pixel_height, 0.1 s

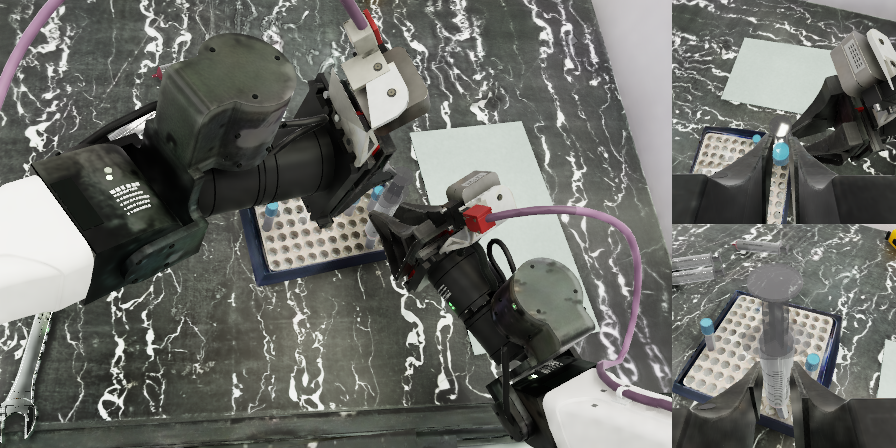R 140 571 276, -58 8 81, 82 1 58, 21. L 108 449 264, 87 28 40, 41 2 -91, 14. Camera 703, 13 90 41, 99 -14 0

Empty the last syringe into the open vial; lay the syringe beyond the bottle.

R388212132500500500479 L422148256501499497486
